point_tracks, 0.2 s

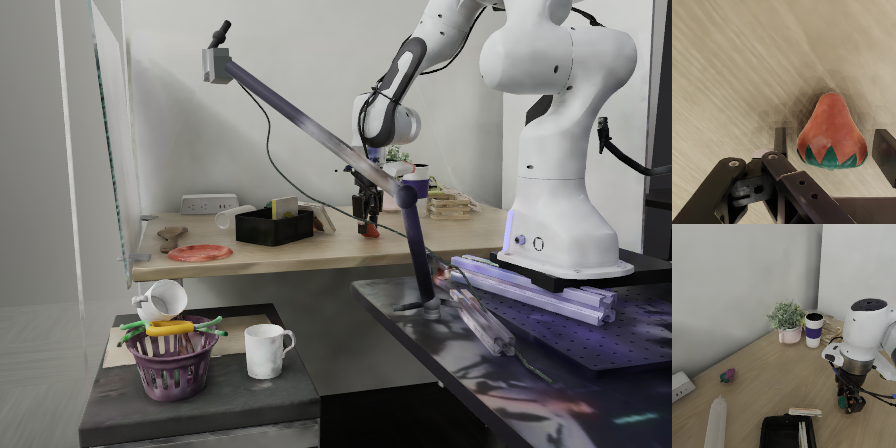R 84 13 1523, 0 99 17, -47 15 -87, 63. Camera 306, 0 -98 -18
0: (368.3, 183.3, 1.503)
1: (374.6, 226.5, 1.560)
2: (361.3, 231.5, 1.487)

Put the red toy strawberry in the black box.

0: (368.3, 184.0, 1.504)
1: (371.4, 228.2, 1.544)
2: (364.6, 231.0, 1.507)
